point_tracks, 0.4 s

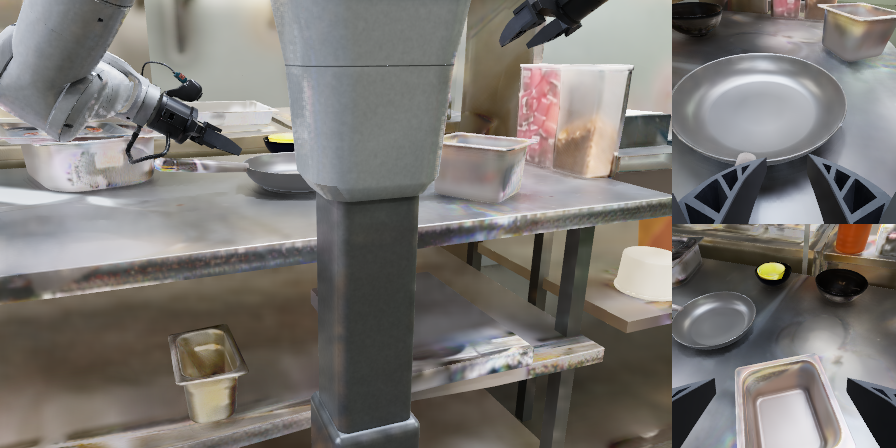R 327 -317 985, -56 37 74, 75 -17 64, 89. L -198 -144 1069, 79 37 49, 45 20 -87, 39. Camera 575, 0 -96 -29
0: (581.3, -0.8, 0.895)
1: (504.0, 43.1, 0.949)
2: (537.0, 45.7, 1.020)
10: (174.7, 120.2, 1.010)
11: (237.4, 150.4, 1.044)
12: (228.5, 147.9, 1.095)

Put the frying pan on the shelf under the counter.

10: (163.0, 111.6, 1.023)
11: (220.7, 150.0, 1.058)
12: (212.8, 145.6, 1.110)
